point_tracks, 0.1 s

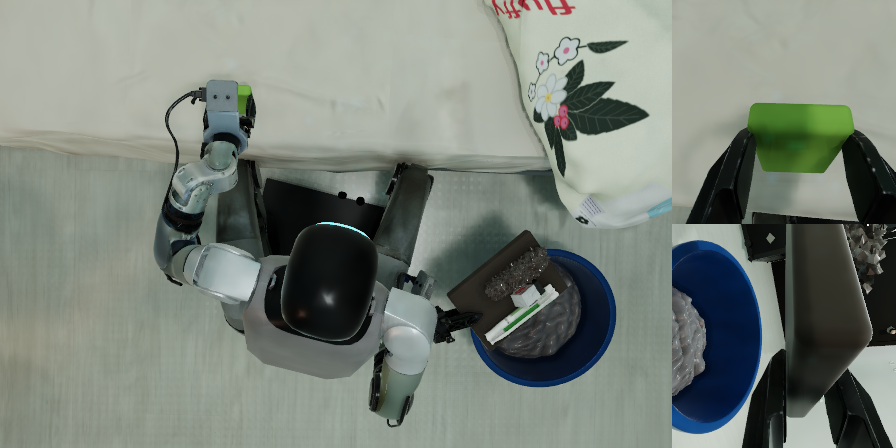R 266 174 1444, 96 -24 16, 21 21 -95, 20. L -177 -221 1301, 5 -80 60, 100 5 0, 50. Camera 1895, -1 3 -100
0: (415.8, 330.6, 1.425)
1: (470.5, 310.9, 1.463)
2: (478.6, 317.7, 1.425)
10: (224.2, 147.6, 1.229)
11: (253.8, 97.8, 1.301)
12: (213.4, 95.6, 1.301)

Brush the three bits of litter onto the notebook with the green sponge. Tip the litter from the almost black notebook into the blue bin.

0: (418.6, 331.2, 1.429)
1: (471.9, 312.4, 1.470)
2: (477.0, 316.4, 1.452)
10: (224.3, 147.6, 1.229)
11: (242.1, 97.1, 1.301)
12: (225.1, 96.2, 1.301)
